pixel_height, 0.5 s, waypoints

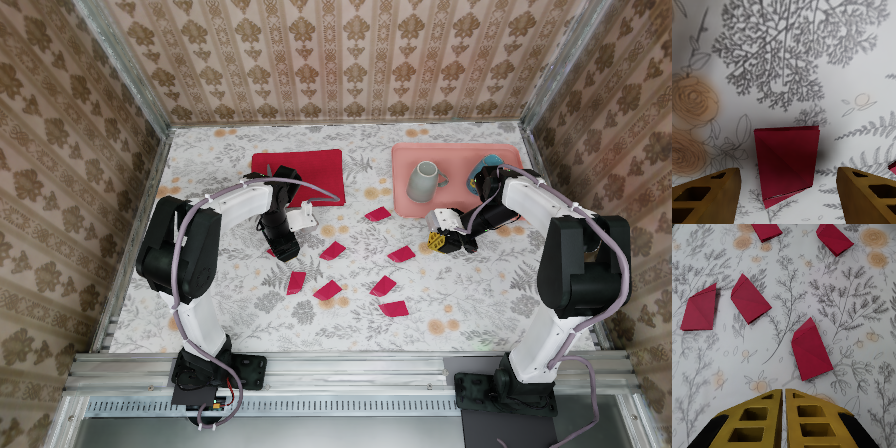R 208 762 377, -69 71 -14, -18 1 98, 0. L -158 827 412, -1 100 -2, 50 -1 -87, 53. Camera 851, -2 87 50, 100 2 0

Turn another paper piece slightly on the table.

R433246088500500500500 L283247013501500500501
